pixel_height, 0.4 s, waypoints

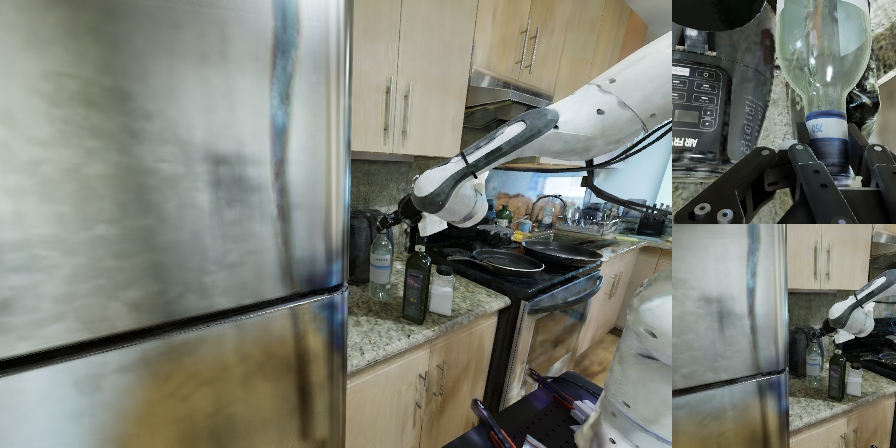R 164 172 724, -50 65 58, -75 1 -66, 30. Camera 484, 0 21 98, 100 0 0

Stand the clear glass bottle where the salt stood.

R380235319500479501471
